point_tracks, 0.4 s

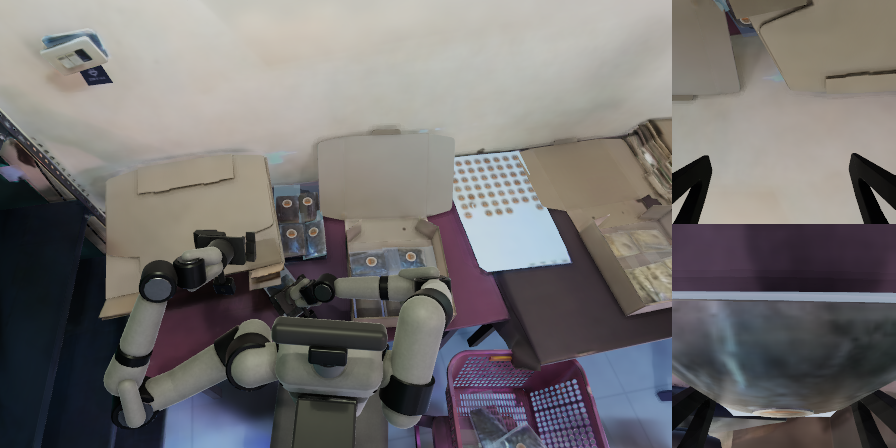R -157 222 1307, -36 8 93, -77 53 -35, 84. L -243 26 972, 8 -36 93, -100 -4 6, 89. Camera 1263, 1 -52 -86
0: (297.3, 296.3, 1.195)
1: (300.1, 283.8, 1.325)
2: (273.8, 302.9, 1.289)
10: (216.4, 257.0, 0.860)
11: (211.6, 233.9, 0.975)
12: (256.5, 236.0, 0.968)

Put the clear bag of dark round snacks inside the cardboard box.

0: (303.8, 293.4, 1.190)
1: (305.9, 281.2, 1.319)
2: (280.5, 299.5, 1.285)
10: (216.4, 257.0, 0.860)
11: (211.5, 233.9, 0.975)
12: (256.6, 236.0, 0.968)
